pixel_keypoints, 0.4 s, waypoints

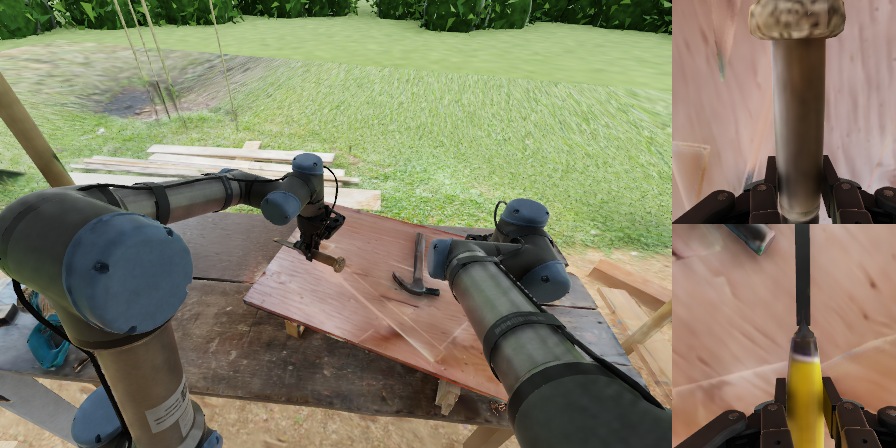R 362 212 791, 0 76 65, 90 -29 34, 25. L -71 91 939, -1 76 64, -54 54 -65, 29. Camera 844, 0 -76 -65

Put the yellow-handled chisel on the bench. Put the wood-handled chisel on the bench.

R657578499639625505644621495 L475499498475546509478541489
